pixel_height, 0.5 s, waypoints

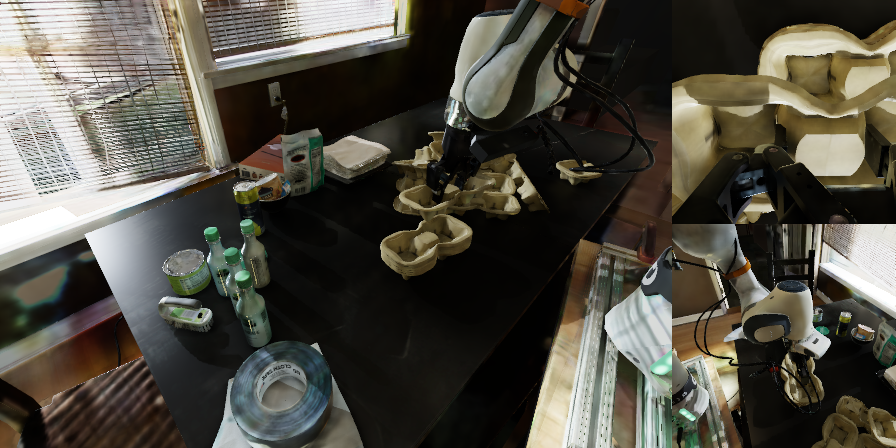R 233 385 633, -4 99 10, -87 2 -50, 57. Camera 540, -2 58 81, 100 4 0

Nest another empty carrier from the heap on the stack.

R429218122509496509460
